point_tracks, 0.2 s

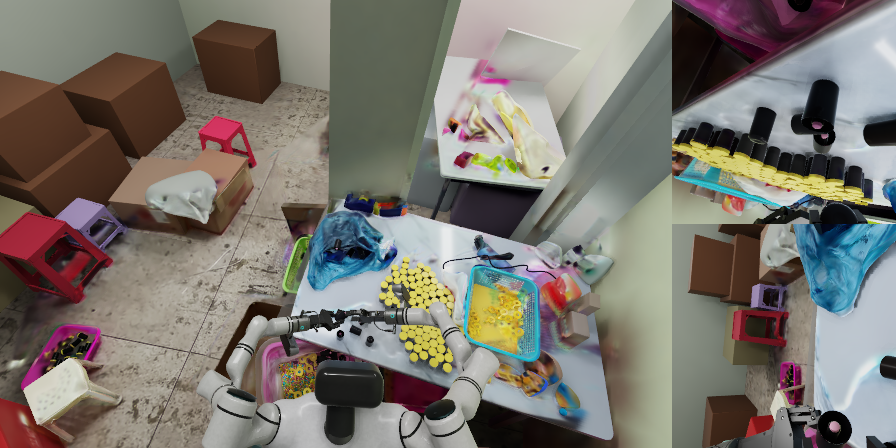R 62 345 1237, -88 12 46, 44 57 69, 49. L 10 359 1256, 85 4 52, -43 -54 73, 28. Camera 1328, 3 -63 -78
0: (382.8, 316.4, 1.181)
1: (348.7, 312.7, 1.213)
2: (356.2, 319.6, 1.260)
10: (310.4, 322.2, 1.193)
11: (335.9, 313.8, 1.274)
12: (341.4, 323.3, 1.239)

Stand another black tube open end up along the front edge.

0: (375.9, 316.5, 1.194)
1: (342.3, 312.8, 1.226)
2: (350.2, 319.8, 1.274)
10: (310.4, 322.3, 1.193)
11: (337.5, 316.5, 1.264)
12: (339.8, 320.5, 1.249)
